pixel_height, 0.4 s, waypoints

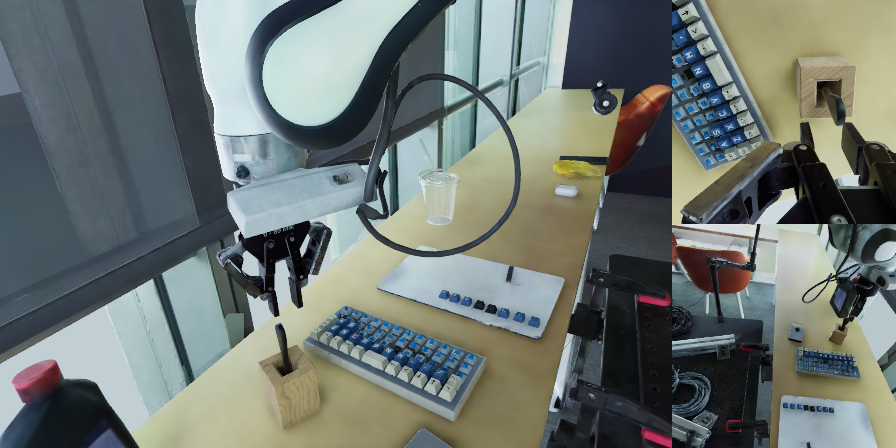R -90 289 423, -2 100 1, -87 -1 -50, 28. Camera 450, -4 41 91, 100 9 0

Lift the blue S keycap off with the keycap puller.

R277309158498497498500
